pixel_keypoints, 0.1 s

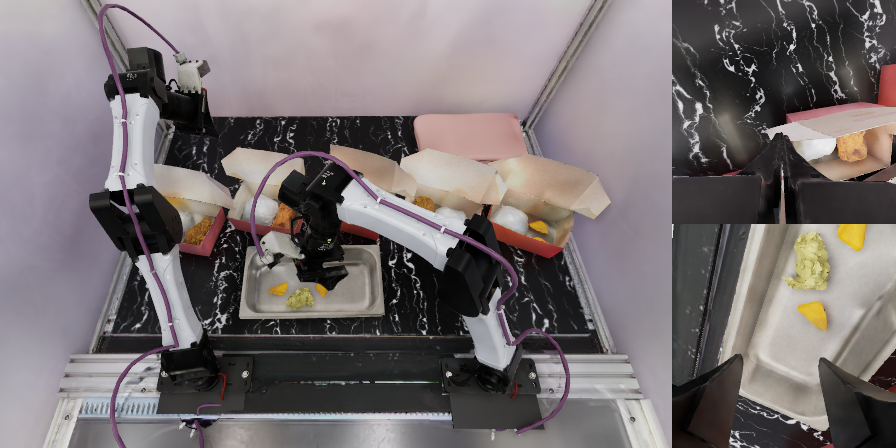R -27 104 771, -27 74 62, -38 -67 63, 65. L -293 -220 879, 41 -8 91, 90 16 -40, 0. Camera 853, -1 -51 -86

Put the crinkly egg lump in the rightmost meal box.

R470525532466611519450565525 L338351496381363497375363497
